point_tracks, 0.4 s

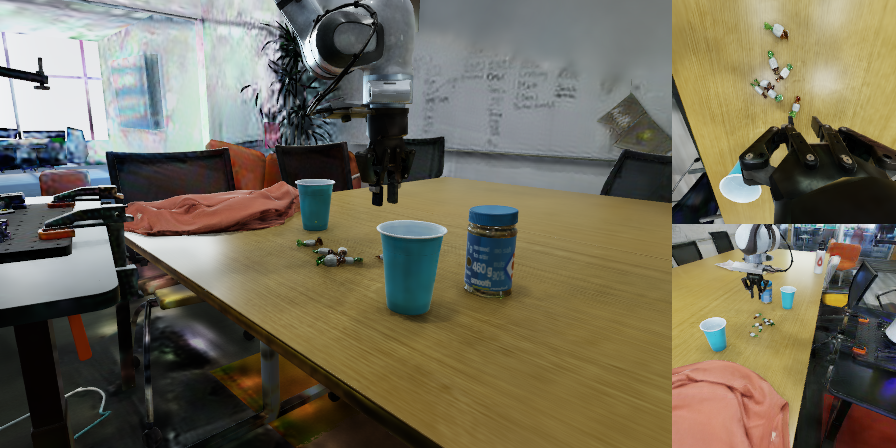R 92 -48 826, -1 97 23, 76 -15 64, 36. Camera 267, 0 -97 -23
0: (387.0, 133.0, 0.798)
1: (374.3, 200.1, 0.808)
2: (395.0, 196.7, 0.844)

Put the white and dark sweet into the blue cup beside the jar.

0: (394.9, 136.9, 0.787)
1: (382.8, 204.9, 0.797)
2: (403.0, 201.3, 0.832)
